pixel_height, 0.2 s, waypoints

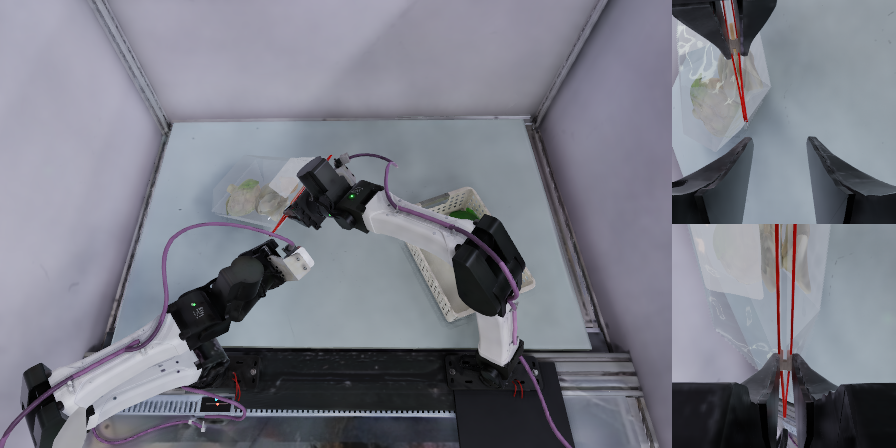R -123 788 493, -50 69 53, 61 71 -35, 9. L -156 791 391, 38 41 83, 56 62 -56, 39. Camera 958, -2 86 50, 100 3 0

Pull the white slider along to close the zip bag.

R291210173501499500491 L260244174516479506501
